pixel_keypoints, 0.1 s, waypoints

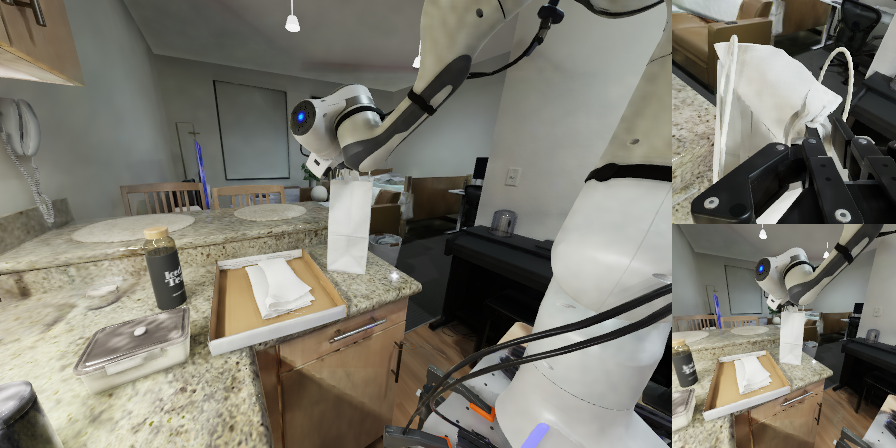R 66 -196 757, 39 4 92, 92 -5 -39, 17. Camera 418, 2 -96 -29

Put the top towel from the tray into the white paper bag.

R508407502517423497523422506
